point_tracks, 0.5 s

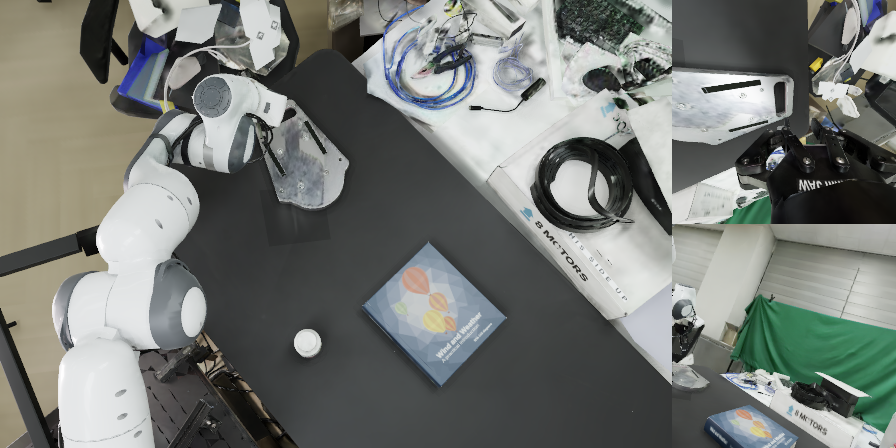R -153 -281 1371, 17 -18 97, -46 -88 -8, 44. Camera 1354, 0 -27 -96
0: (252.7, 99.4, 1.254)
1: (275.5, 113.1, 1.373)
2: (262.2, 87.8, 1.368)

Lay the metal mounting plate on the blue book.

0: (258.0, 108.3, 1.332)
1: (279.2, 120.2, 1.450)
2: (266.5, 96.4, 1.445)
